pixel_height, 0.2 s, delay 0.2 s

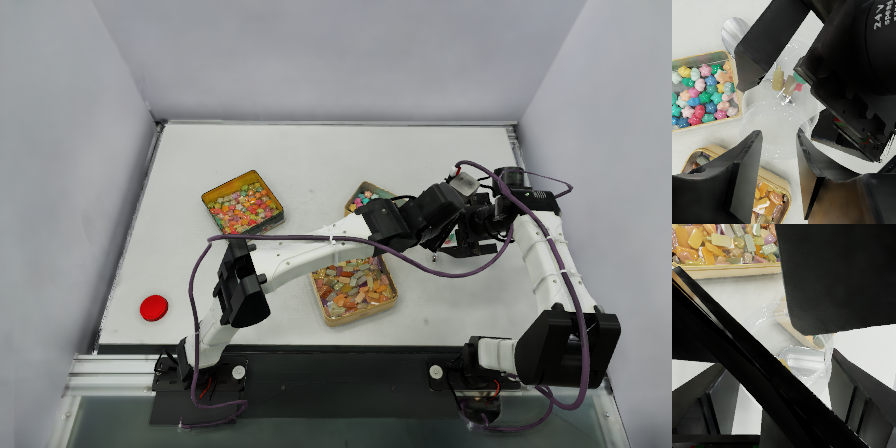R 242 770 450, -31 88 35, -14 -40 90, 73. L 214 728 427, 55 63 56, 72 -1 -69, 27. Camera 943, 1 86 52, 100 -1 0

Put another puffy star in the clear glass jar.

R441231173500500500459 L403212217492491501499
